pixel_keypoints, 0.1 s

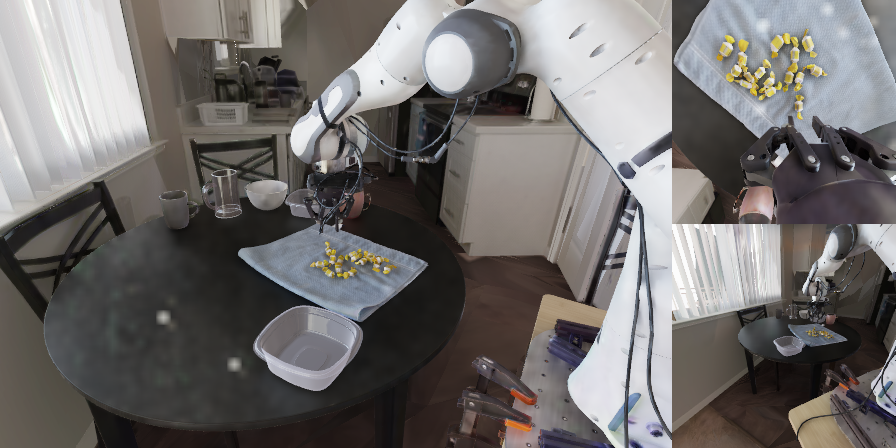R -19 11 1020, 1 91 41, -99 5 -10, 39. Camera 509, 0 -91 -41

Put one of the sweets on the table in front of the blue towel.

R493451502506511502482512501
